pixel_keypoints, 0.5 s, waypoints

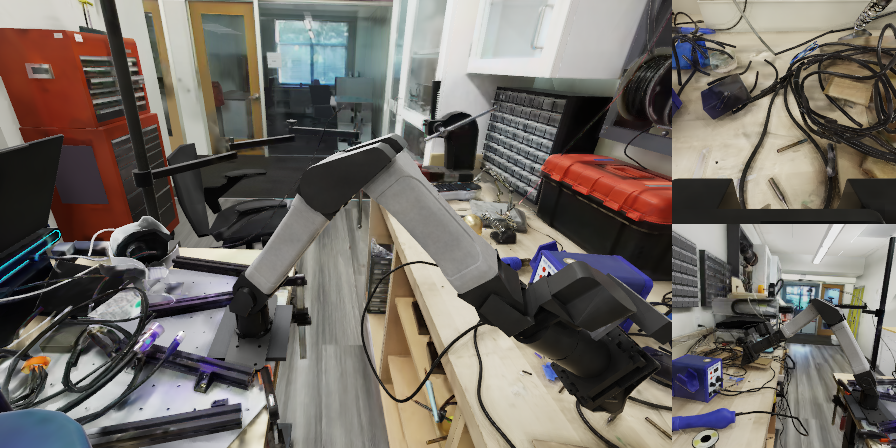R 382 250 460, 85 49 19, -4 43 -90, 26. Camera 467, 3 -90 -44

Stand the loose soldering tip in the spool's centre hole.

R718722513766749514790794515
